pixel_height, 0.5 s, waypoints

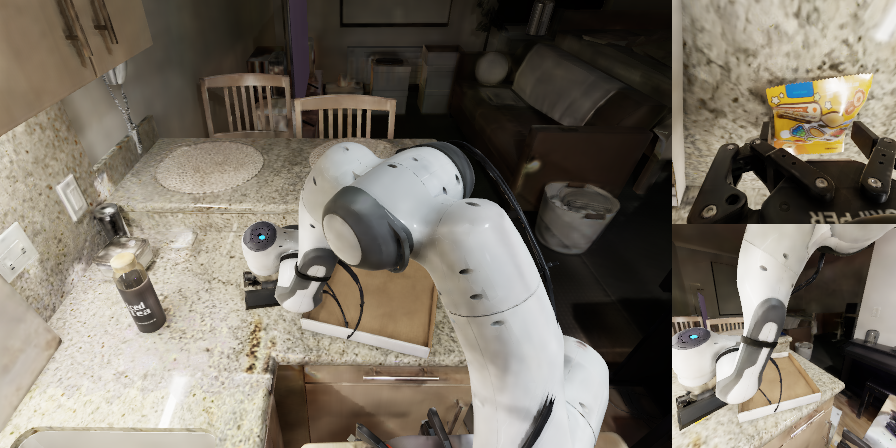R -179 795 731, -7 90 43, -99 0 -16, 88. Camera 807, 0 62 79, 100 0 0

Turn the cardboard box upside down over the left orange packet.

R275278041498501500500
